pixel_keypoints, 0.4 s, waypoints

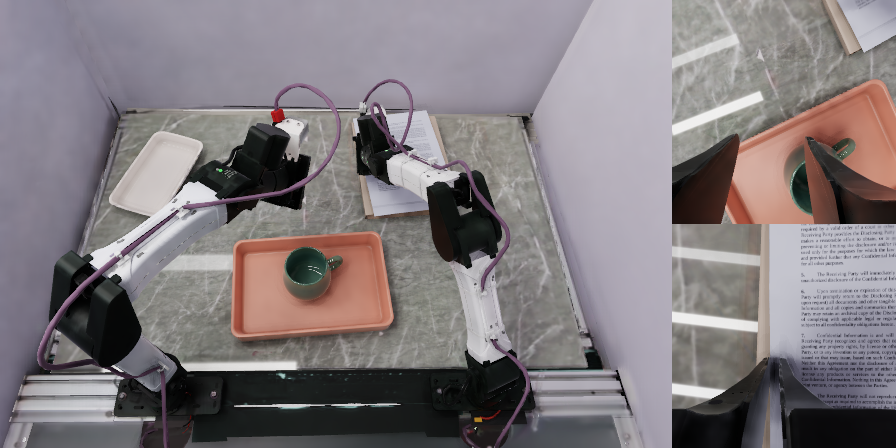R 77 -156 1178, -12 -28 95, 99 -11 10, 10. L -95 -71 920, 27 -22 94, 94 28 -21, 55. Camera 966, 2 -52 -85

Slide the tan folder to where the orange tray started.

R537422504519410503540407503 L427462500469453501437440499
